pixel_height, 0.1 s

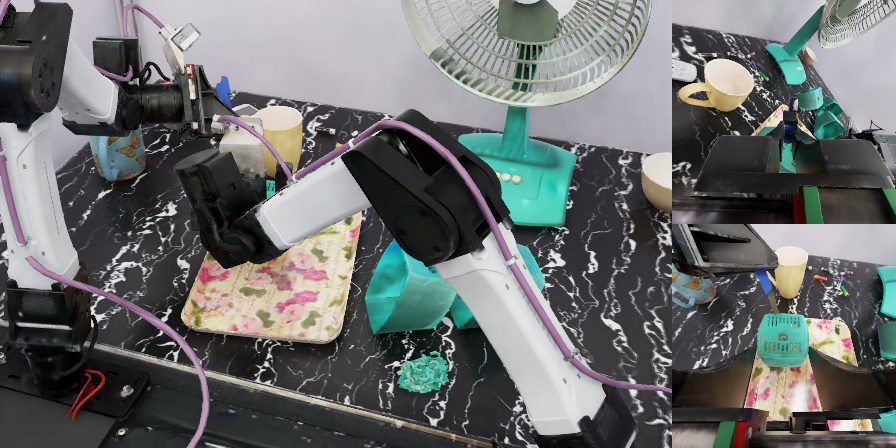R -123 627 860, 4 26 97, 100 1 -4, 86. L -138 557 964, 92 15 35, 37 -59 -72, 11. Camera 714, 0 61 79, 100 0 0

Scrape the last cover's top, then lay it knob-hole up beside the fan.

R249211074500502499501 L240124161502501499489
